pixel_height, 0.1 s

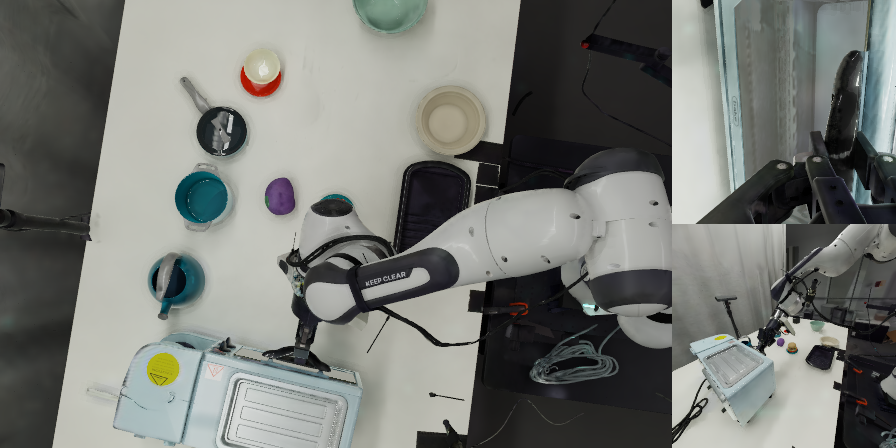R -53 1193 -177, -16 60 -78, -14 -80 -59, 23. Camera 1378, 1 100 6, 100 -1 0

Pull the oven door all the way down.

R307323155493501503477
